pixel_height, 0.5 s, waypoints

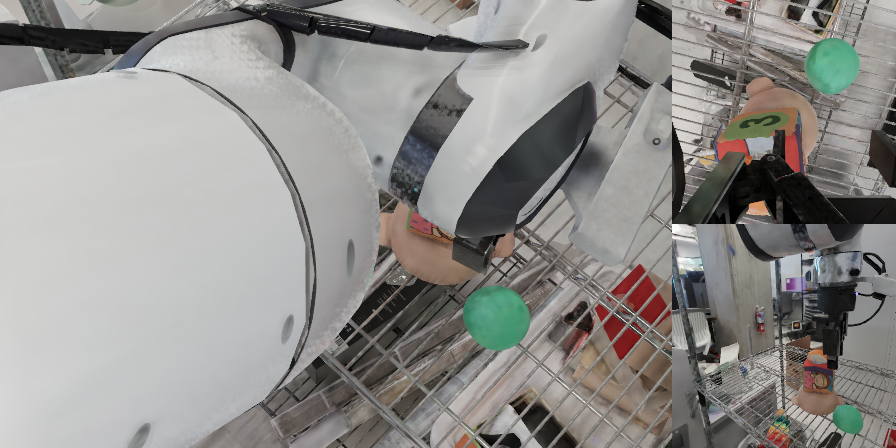R 141 662 343, 5 100 5, -51 7 -86, 64. Camera 837, 0 89 46, 100 0 0

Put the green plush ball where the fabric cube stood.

R516271137495501505524
